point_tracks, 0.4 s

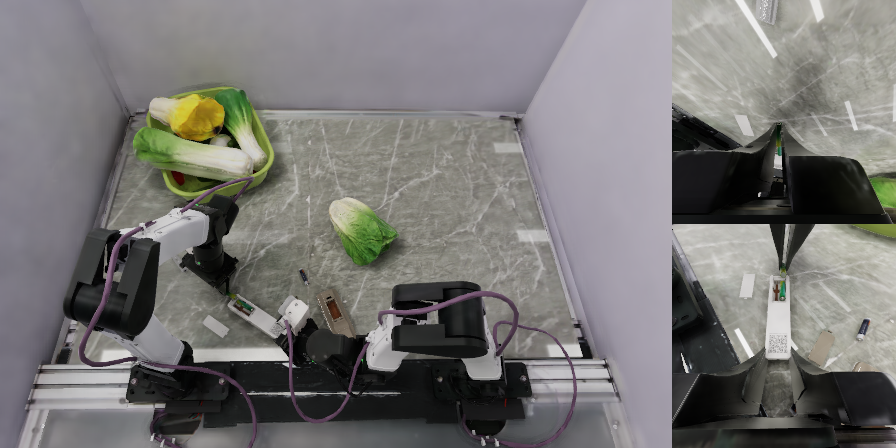R -118 236 963, -80 -27 54, 54 -71 45, 35. L -258 144 1003, -21 54 82, 55 -63 55, 9. Camera 969, 3 -51 -86
0: (325.1, 356.3, 0.899)
1: (273.9, 343.4, 0.951)
2: (288.8, 322.6, 0.976)
10: (221.3, 262.7, 0.905)
11: (225.9, 283.1, 1.011)
12: (217.0, 292.3, 0.995)

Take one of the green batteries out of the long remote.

0: (325.4, 356.1, 0.900)
1: (276.2, 340.9, 0.956)
2: (287.8, 324.7, 0.975)
10: (223.5, 255.0, 0.925)
11: (226.7, 270.3, 1.036)
12: (220.9, 276.7, 1.026)
